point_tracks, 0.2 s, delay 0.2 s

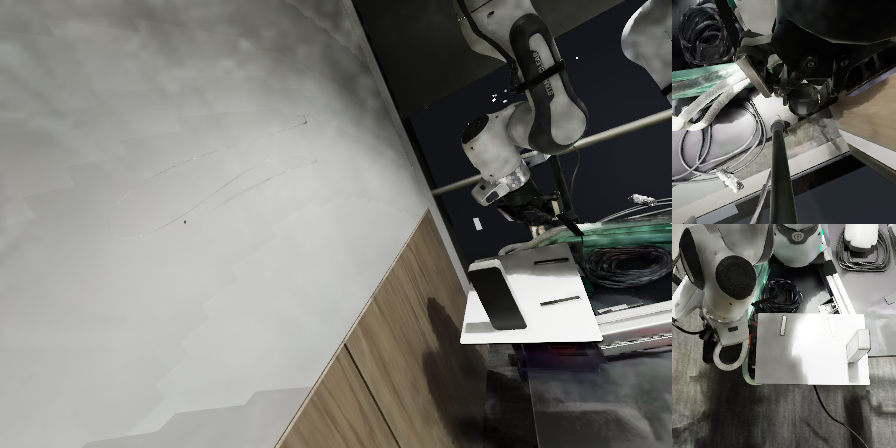R 551 -1 727, 70 62 35, -50 8 86, 58. Camera 437, -45 -88 -17
0: (520.2, 194.1, 0.685)
1: (558.4, 222.4, 0.693)
2: (525.0, 224.7, 0.760)

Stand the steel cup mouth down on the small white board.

0: (510.2, 169.7, 0.671)
1: (540.6, 199.7, 0.696)
2: (524.3, 202.0, 0.729)
